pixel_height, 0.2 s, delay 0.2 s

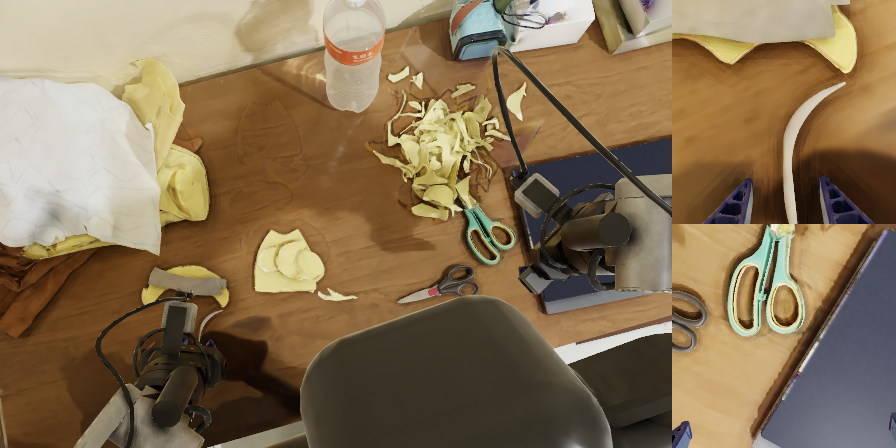R 303 1040 160, -14 98 15, 72 0 70, 102. L -218 1171 24, 4 90 44, 99 0 -11, 36. Camera 1183, 0 98 18, 100 0 0

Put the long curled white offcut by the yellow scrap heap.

R547244143500500500501 L198341012500500500499
